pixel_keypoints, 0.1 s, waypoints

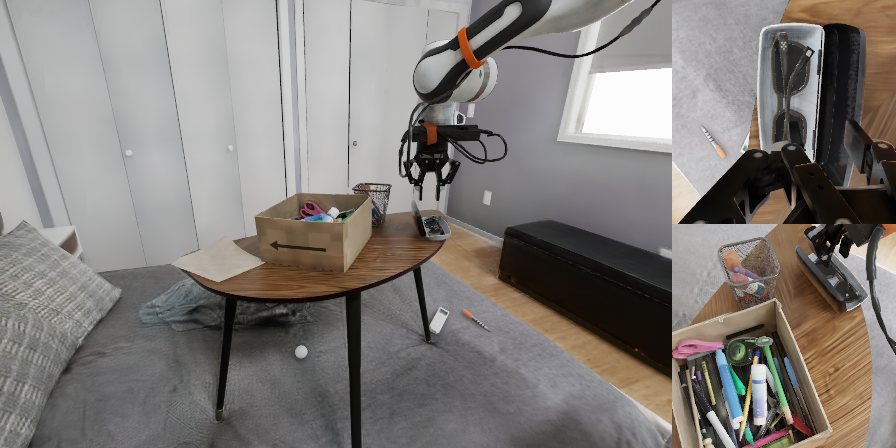R 237 -72 858, 3 95 32, -99 -1 11, 39. Camera 298, -3 -95 -30

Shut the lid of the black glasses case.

R579394516590464513565464514
